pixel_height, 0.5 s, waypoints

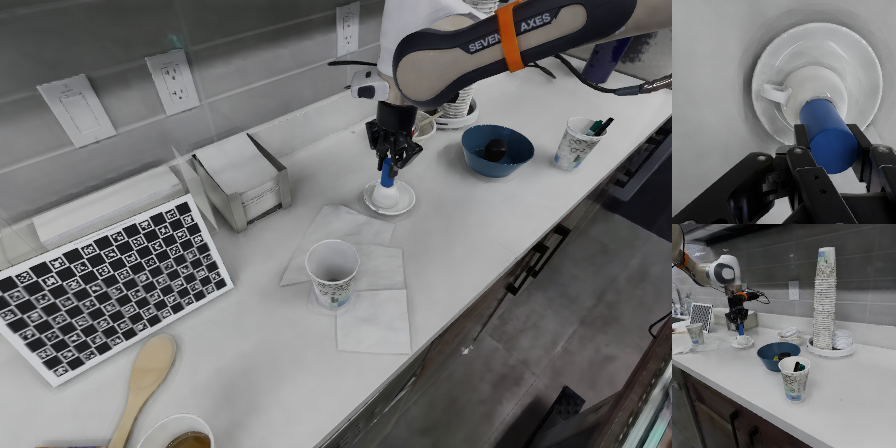R 115 478 600, 0 100 0, 63 0 -78, 30. Camera 581, 0 74 67, 100 -1 0

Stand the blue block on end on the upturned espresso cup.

R389169103500500500470
